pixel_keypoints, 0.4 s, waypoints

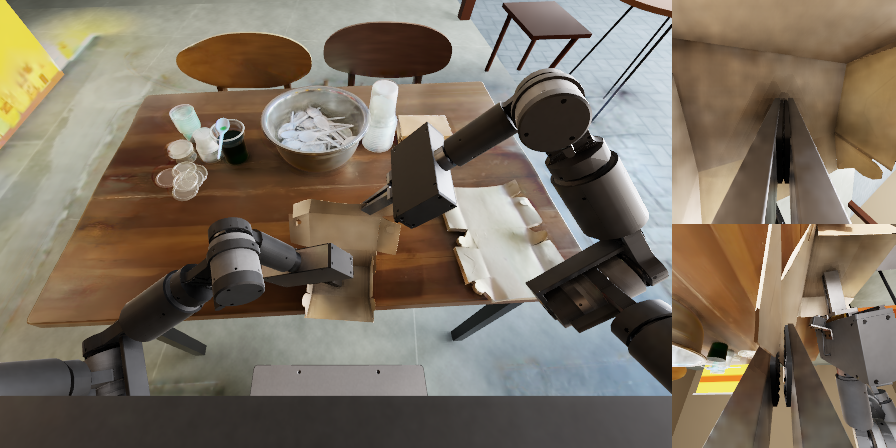R 66 -33 554, -61 40 68, -8 83 -56, 2. L 0 124 637, 48 36 80, 87 -20 -44, 0. Base. Head 0 56. Camera 618, -1 -55 -83

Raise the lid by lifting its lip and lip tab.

R586438462534481465534492470 L468566502503585501495586501 B500500500
